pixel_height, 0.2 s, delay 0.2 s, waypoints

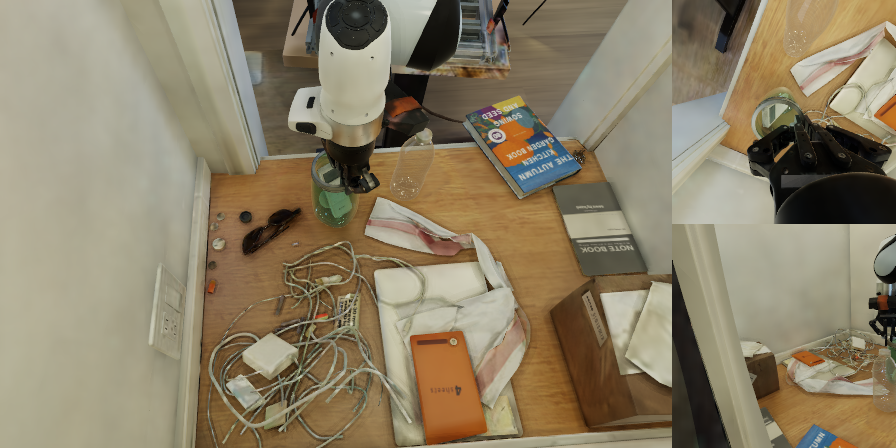R 20 657 409, 0 100 1, 57 1 -82, 10. Camera 815, 0 89 45, 100 0 0

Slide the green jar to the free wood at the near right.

R354148189500501500490
